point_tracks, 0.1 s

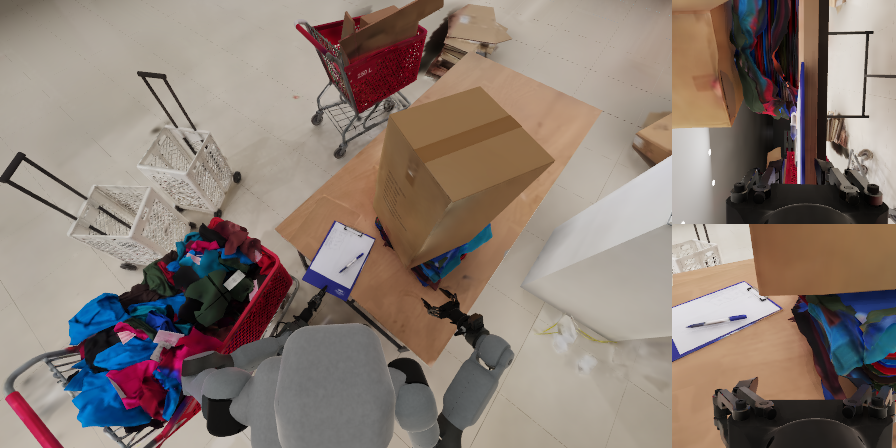R 385 283 1125, -38 -37 85, 89 -39 23, 89. L -47 298 1283, 58 -73 36, 0 45 89, 35. Camera 1284, 0 -45 -89
0: (452.7, 312.9, 1.023)
1: (419.9, 299.9, 1.113)
2: (441.8, 287.9, 1.138)
10: (309.8, 310.3, 1.240)
11: (326.0, 289.8, 1.308)
12: (325.5, 287.0, 1.258)

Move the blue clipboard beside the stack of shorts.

10: (312.5, 305.8, 1.249)
11: (328.3, 285.6, 1.316)
12: (328.0, 282.8, 1.270)
